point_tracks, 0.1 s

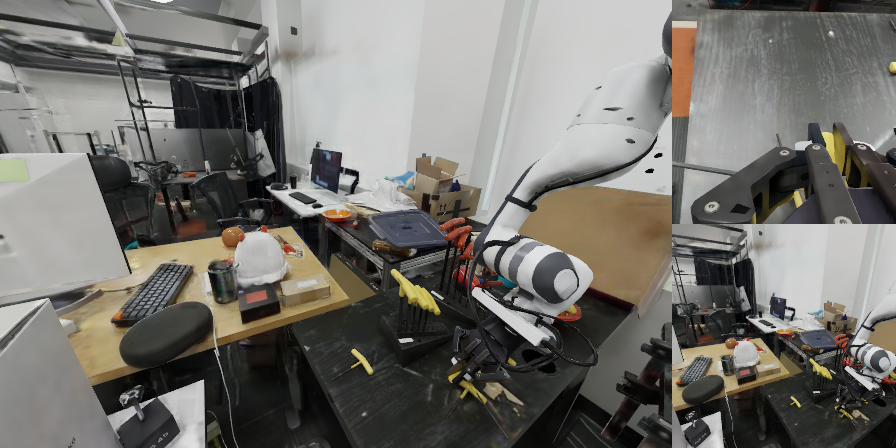R 258 329 530, -72 70 3, -37 -42 83, 13. Camera 569, 1 -93 -36
0: (495.8, 337.9, 0.526)
1: (461.0, 382.9, 0.516)
2: (449.2, 368.7, 0.544)

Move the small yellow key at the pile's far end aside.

0: (483.5, 341.6, 0.515)
1: (451.4, 390.5, 0.501)
2: (443.2, 381.8, 0.517)
